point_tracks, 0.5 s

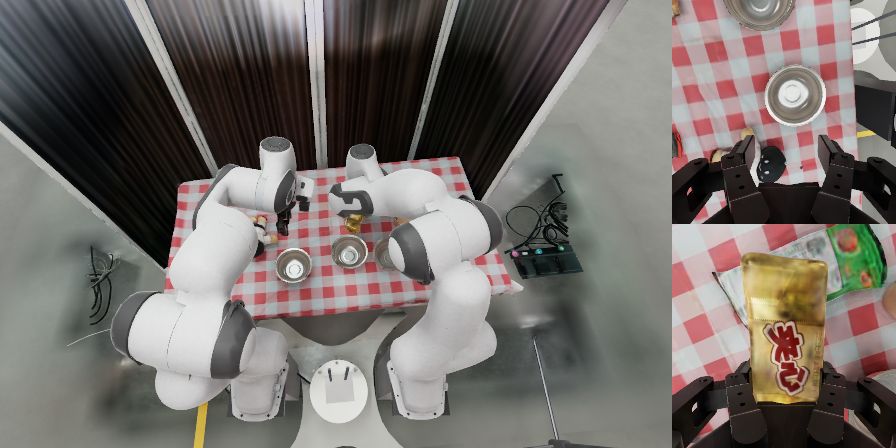R 75 -50 1323, 0 47 88, 96 24 -13, 49. L -153 -1 1133, -3 57 82, -7 82 -57, 56. Camera 1264, 0 -47 -88
0: (358.4, 191.8, 1.217)
1: (347.5, 207.8, 1.327)
2: (366.0, 212.4, 1.318)
10: (283.2, 199.2, 1.035)
11: (284.5, 233.9, 1.111)
12: (288.2, 213.6, 1.155)

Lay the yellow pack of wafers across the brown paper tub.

0: (399.9, 191.9, 1.199)
1: (391.0, 208.6, 1.308)
2: (398.4, 212.2, 1.301)
10: (323.6, 190.9, 1.133)
11: (321.0, 224.4, 1.199)
12: (323.7, 213.2, 1.237)
